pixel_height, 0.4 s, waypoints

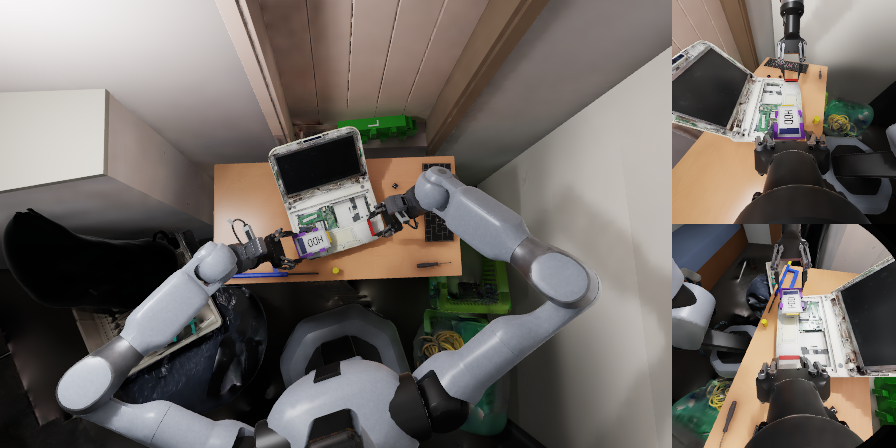R 100 1287 169, -45 87 -18, -32 3 95, 49. L -108 1279 112, 62 76 19, 34 -4 -94, 71. Camera 1363, 0 99 14, 100 0 0

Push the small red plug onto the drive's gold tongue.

R342232087498498499457 L300246084500500500459
